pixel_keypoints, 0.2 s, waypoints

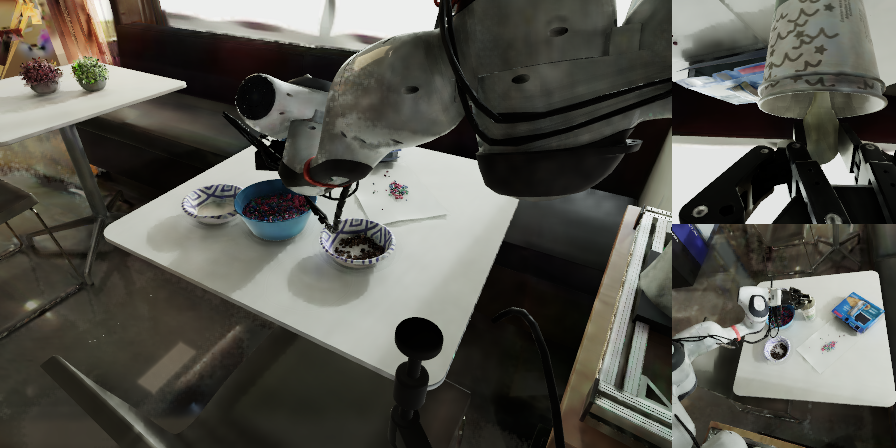R -66 -211 963, 16 -6 98, -98 -11 16, 32. Camera 525, 0 -82 -57

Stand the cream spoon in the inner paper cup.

R458351500486366499458364501
